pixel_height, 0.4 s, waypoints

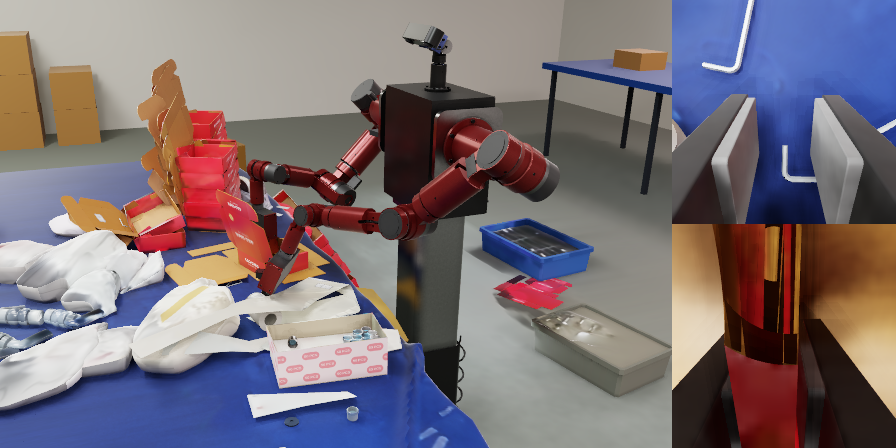R -247 850 2074, 0 100 0, 63 0 -78, 12. L -195 851 1739, -40 91 11, 27 0 96, 23. Camera 877, 0 34 94, 100 0 0

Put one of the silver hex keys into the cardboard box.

R259251027500500500498 L266300017500500499492
